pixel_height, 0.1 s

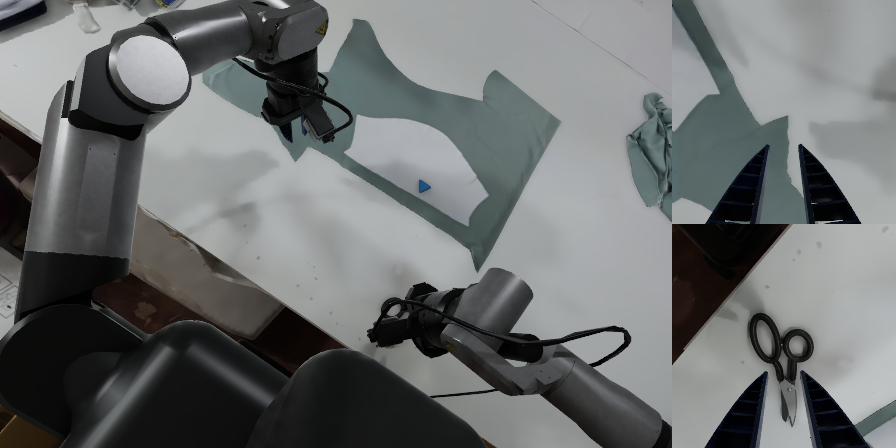R 304 781 14, 0 100 1, -24 -1 97, 32. L 73 773 384, 15 97 -21, -81 0 -58, 29. Camera 877, 19 95 24, 98 -20 0

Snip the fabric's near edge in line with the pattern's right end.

done
